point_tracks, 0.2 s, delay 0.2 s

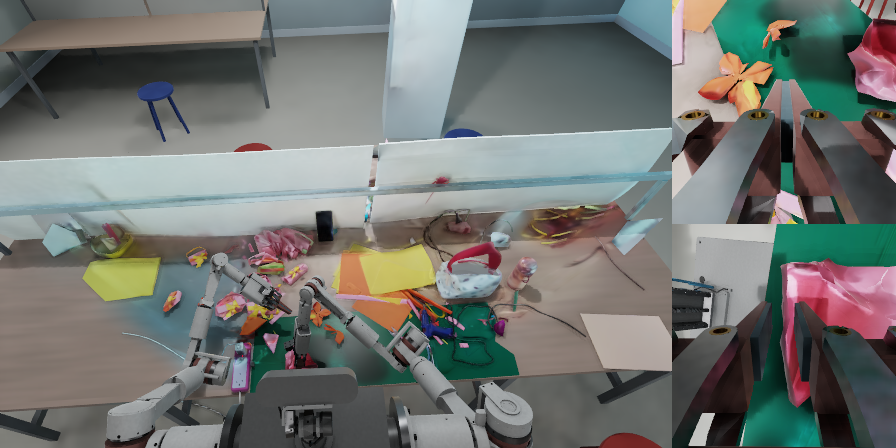R -133 501 1208, -14 90 41, -23 -43 87, 16. L -183 326 1313, 75 61 27, -36 71 -60, 0. Camera 1306, -2 -65 -76
0: (300.9, 342.1, 1.159)
1: (298.3, 372.7, 1.193)
2: (297.0, 364.6, 1.224)
10: (261.7, 292.9, 1.281)
11: (286.2, 312.9, 1.307)
12: (288.6, 308.3, 1.319)

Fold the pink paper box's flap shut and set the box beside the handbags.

0: (300.9, 342.1, 1.159)
1: (298.1, 371.4, 1.198)
2: (297.2, 366.0, 1.219)
10: (261.7, 293.0, 1.282)
11: (286.1, 312.9, 1.307)
12: (288.5, 308.3, 1.320)
